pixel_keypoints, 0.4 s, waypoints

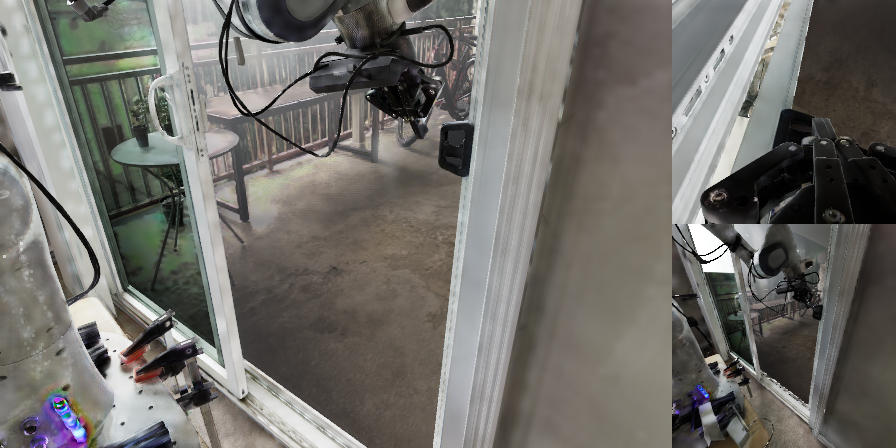R 131 -147 686, 46 64 62, -73 -12 67, 0. Camera 508, -3 -89 -46

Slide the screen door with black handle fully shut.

R570264524606357521592358525
